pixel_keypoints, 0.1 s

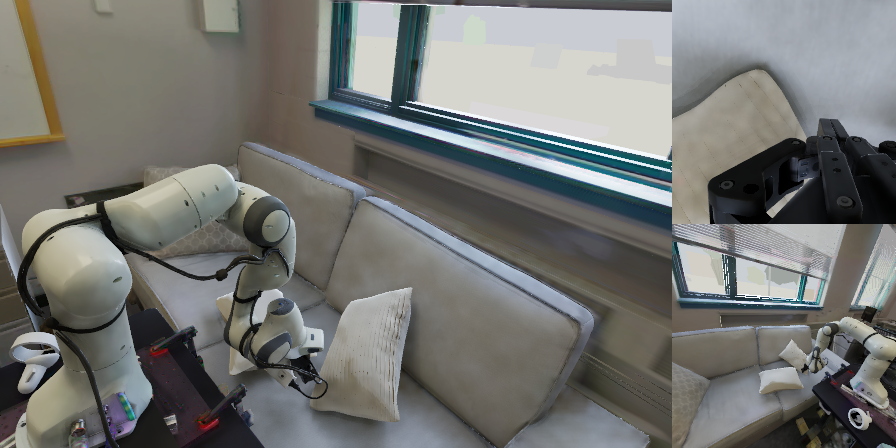R -96 484 1249, 13 79 60, -71 -35 62, 0. Camera 1059, 4 -89 -45

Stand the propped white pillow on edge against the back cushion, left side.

R470707509482743506476734512
